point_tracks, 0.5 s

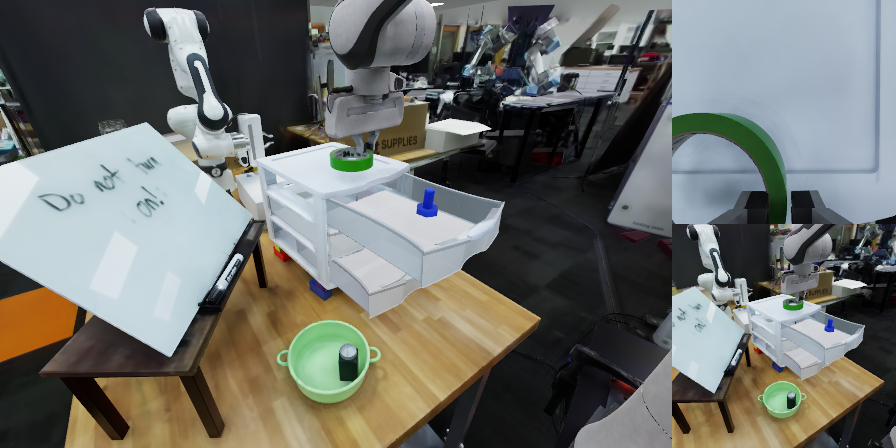R 67 -174 649, 3 87 50, 78 -33 53, 12. Camera 536, -3 -87 -50
0: (367.2, 88.0, 0.589)
1: (360.6, 148.1, 0.640)
2: (370.9, 145.4, 0.657)

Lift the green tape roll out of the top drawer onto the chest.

0: (355.4, 91.2, 0.629)
1: (352.2, 147.0, 0.683)
2: (358.4, 145.4, 0.694)
